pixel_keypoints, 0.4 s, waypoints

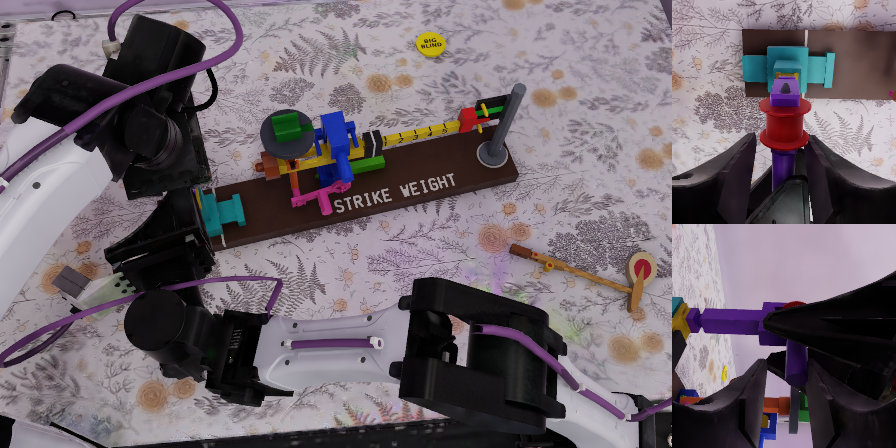R -178 -30 710, -34 -84 43, -5 -44 -90, 30. L -188 -51 719, -13 -3 99, 97 -23 12, 35. Camera 813, -1 -42 -91

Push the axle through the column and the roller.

R369607488348482491335450484 L326415508366408506316426506
